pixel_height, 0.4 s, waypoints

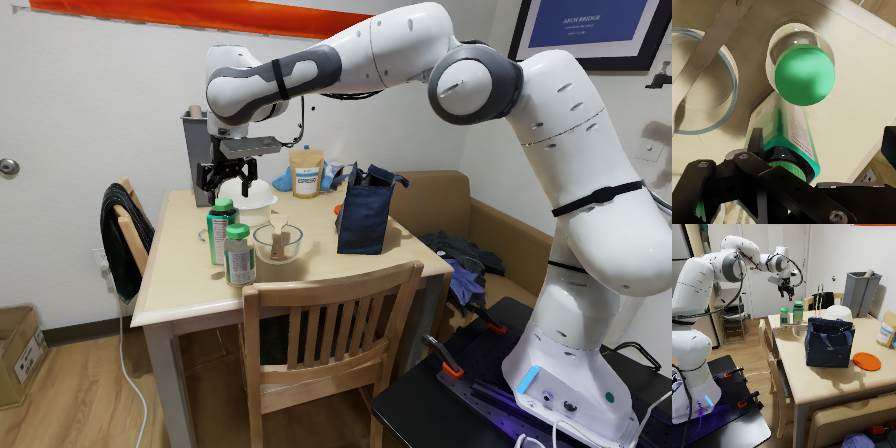R -250 308 767, -9 99 6, -68 -1 -73, 87. Camera 537, 3 42 91, 100 -7 0

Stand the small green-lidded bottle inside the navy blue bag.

R238203228498512496501
